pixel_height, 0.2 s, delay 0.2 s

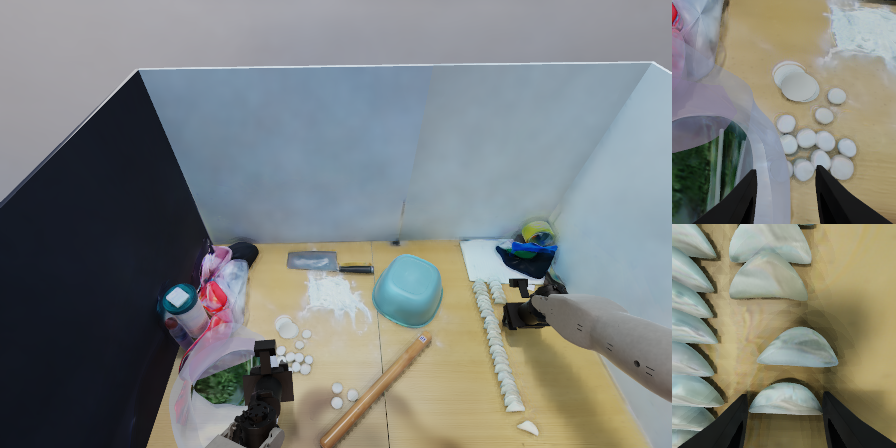R 517 911 459, -1 97 25, 100 0 2, 46. L -151 801 292, -7 64 76, 100 0 9, 35. Base. Camera 927, 0 73 68, 100 0 0

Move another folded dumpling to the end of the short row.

R513318021502500500508 L274366125500500500501 B500500500
